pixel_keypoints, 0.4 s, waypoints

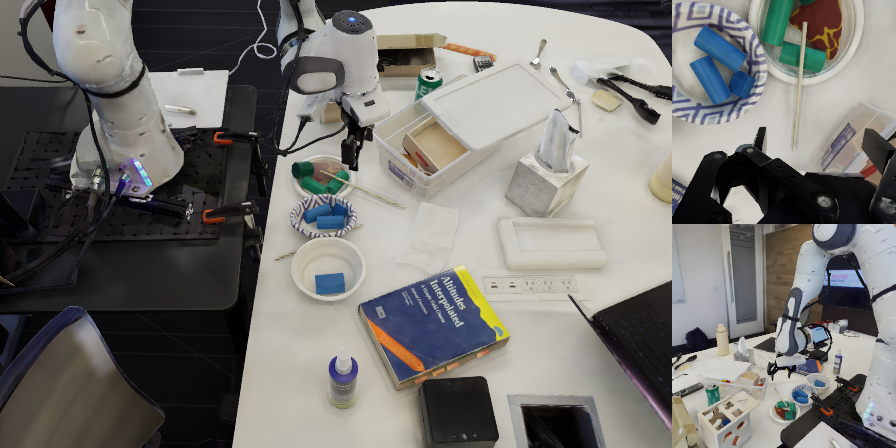R 55 -151 1280, 7 58 81, 37 -77 52, 88. Camera 1076, 0 -59 -81

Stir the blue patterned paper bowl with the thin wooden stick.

R522336496515421496532371497
